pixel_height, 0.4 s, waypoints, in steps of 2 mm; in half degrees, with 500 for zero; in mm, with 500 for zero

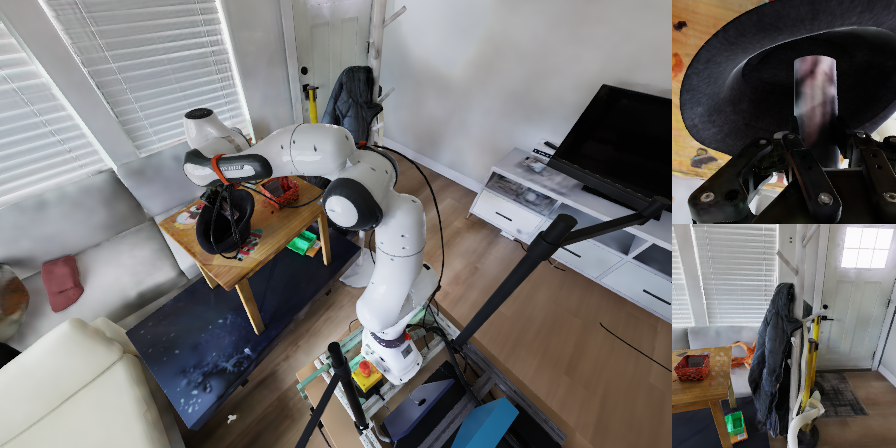R -408 622 675, -17 98 6, -39 -1 -92, 34. Camera 1330, 0 73 68, 100 0 0

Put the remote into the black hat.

R227219320502503502466
